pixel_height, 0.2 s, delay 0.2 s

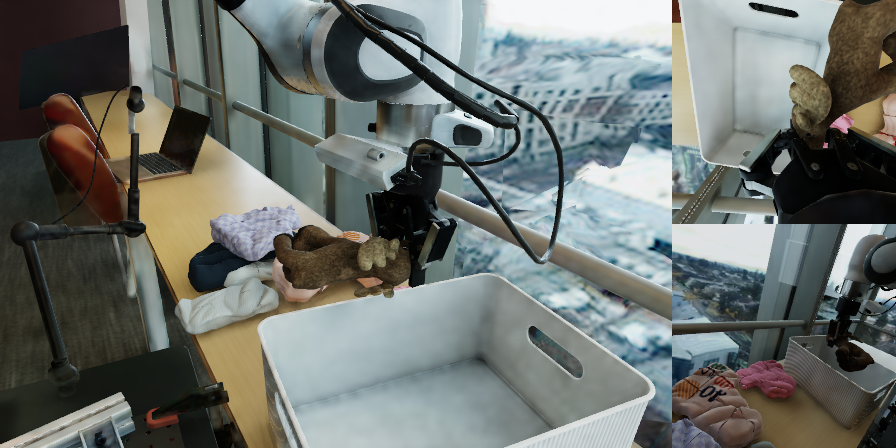R 89 304 566, 0 100 -1, -54 1 84, 41. Camera 527, 0 39 92, 100 0 0

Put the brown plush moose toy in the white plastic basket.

R448296222501501500460
